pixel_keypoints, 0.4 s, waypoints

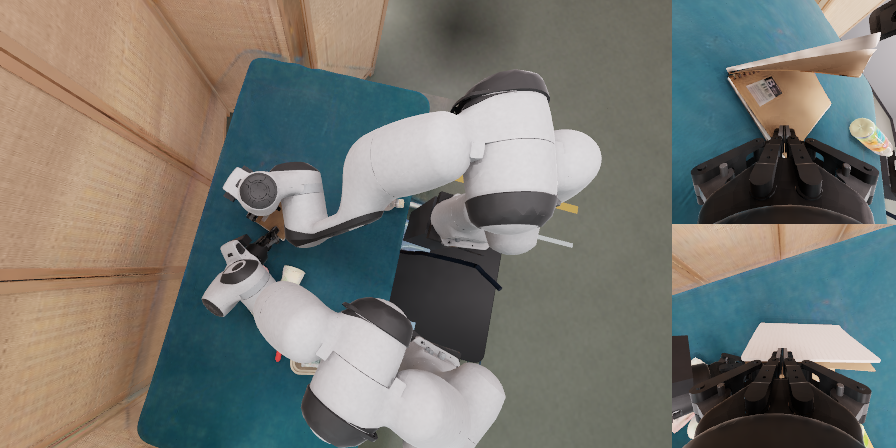R -216 -64 874, -22 -1 98, 52 -84 11, 1. L -209 27 993, 31 -57 76, 79 -28 -54, 1. Camera 1021, 0 -13 -99

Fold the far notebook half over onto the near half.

R443475540439478534442473533 L418545505438510508435511502
